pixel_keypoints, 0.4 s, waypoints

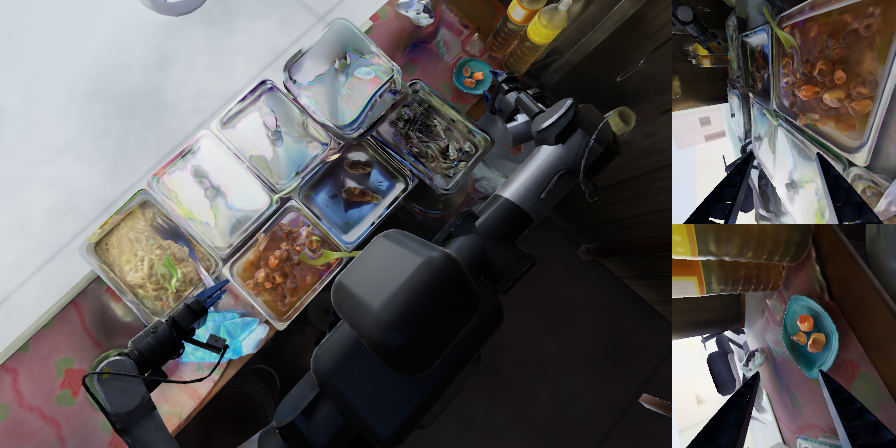R 490 -454 1028, -7 -73 67, 4 67 74, 60. L -293 166 829, 57 -51 64, -37 54 76, 59. Camera 1049, 0 -17 -98

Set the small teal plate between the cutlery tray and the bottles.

done
